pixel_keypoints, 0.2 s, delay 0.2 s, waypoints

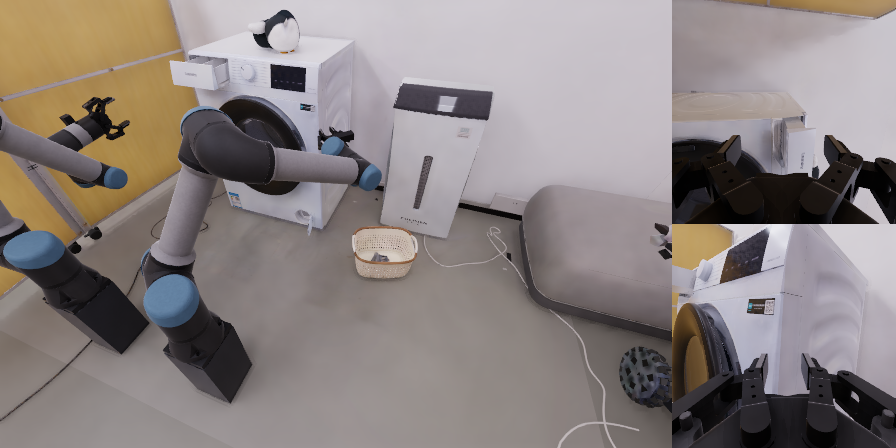R -37 -369 1157, -39 -72 57, 92 -31 24, 36. L -824 -431 1100, 41 -72 57, -6 -64 -77, 85. Camera 1142, 0 -73 -68

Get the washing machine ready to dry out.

R495390465471391483482374482 L258356500276312500294350500
